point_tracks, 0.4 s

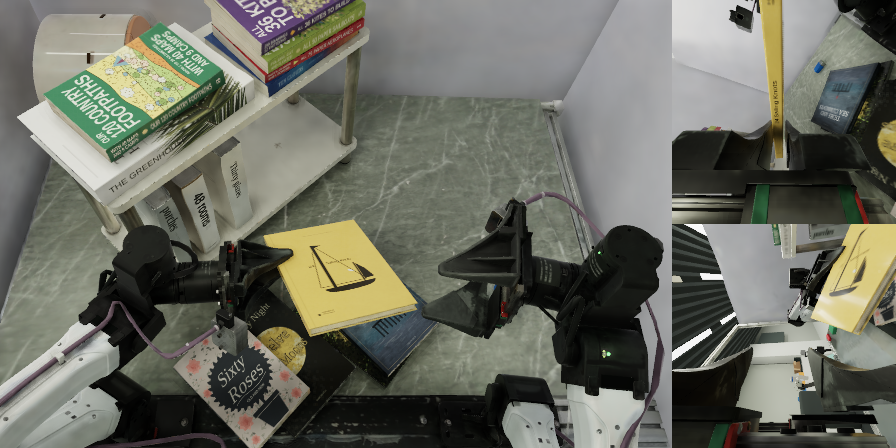R 121 73 623, -98 -20 7, -7 61 79, 86. L -75 56 794, 99 -4 12, -3 84 54, 13. Camera 957, 4 -51 -86
0: (548.1, 309.6, 0.614)
1: (453.2, 261.8, 0.581)
2: (432.9, 310.2, 0.665)
10: (200.0, 266.4, 0.780)
11: (284.5, 271.6, 0.803)
12: (284.0, 253.1, 0.785)

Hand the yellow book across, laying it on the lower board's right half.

0: (548.7, 312.0, 0.613)
1: (453.9, 263.5, 0.580)
2: (433.4, 310.0, 0.665)
10: (220.6, 259.5, 0.775)
11: (296.6, 244.2, 0.833)
12: (295.9, 232.6, 0.824)
